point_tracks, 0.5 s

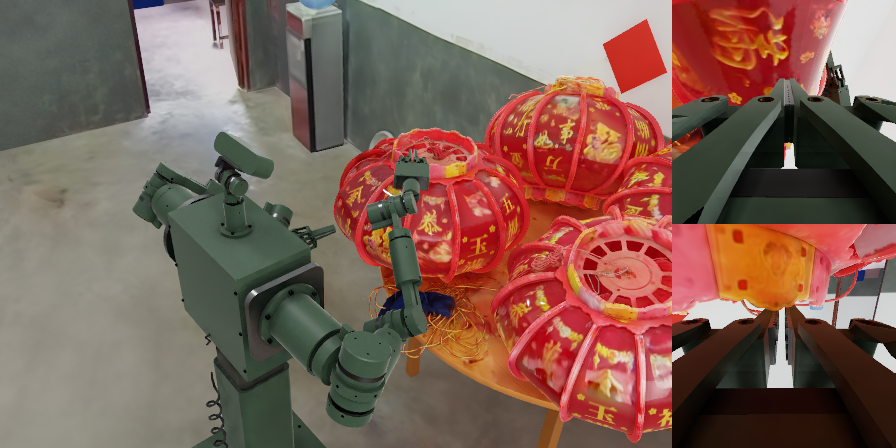R 226 -205 1837, 13 -45 88, -99 -7 11, 5. L -17 18 1922, 93 -34 -16, -36 -69 -63, 0. Base. Head 0 34. Camera 1298, 0 -83 -56
0: (411.9, 169.6, 1.731)
1: (416.9, 154.6, 1.835)
2: (408.3, 154.1, 1.838)
10: (294.6, 242.9, 1.941)
11: (329.1, 227.6, 1.915)
12: (331.5, 232.1, 1.928)
base: (0.000, 0.000, 0.000)
head: (0.000, 0.589)

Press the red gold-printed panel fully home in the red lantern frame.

0: (411.9, 169.5, 1.731)
1: (417.0, 154.6, 1.835)
2: (408.1, 154.1, 1.838)
10: (296.5, 240.2, 1.938)
11: (331.1, 224.8, 1.913)
12: (333.5, 229.2, 1.925)
head: (0.001, 0.589)
